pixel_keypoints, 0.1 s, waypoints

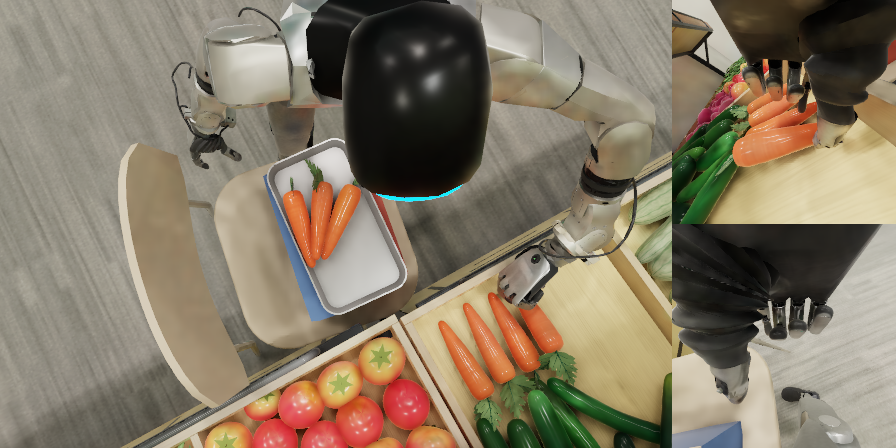R -230 -138 1037, 57 33 75, 82 -16 -56, 72, tips -17 -65 142, -16 -158 135, 5 -90 98, 16 -93 90, 31 -98 80. L 330 120 873, 36 58 73, -89 45 8, 45, tips -18 78 139, -18 137 134, -3 95 93, 11 100 86, 25 101 78. Camera 1159, 0 -11 -99

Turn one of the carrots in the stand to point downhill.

R342359500 L684551513672618512708592511t500501500i500499500m500500500
